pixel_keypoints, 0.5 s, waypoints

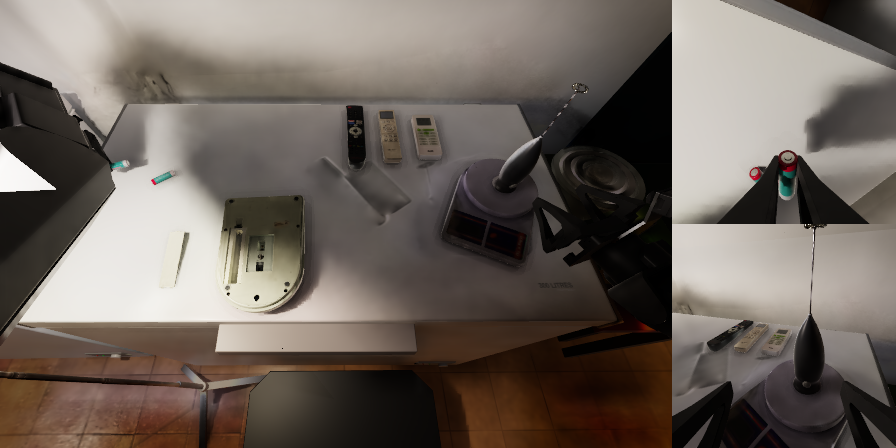R 349 -39 459, -33 -76 55, 94 -26 21, 83. L -480 -120 620, 15 29 95, -32 -89 32, 13. Base. Camera 530, 0 -51 -86

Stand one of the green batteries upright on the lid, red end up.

R793560501697476499752450501 L203358481266403482266416488 B500500500
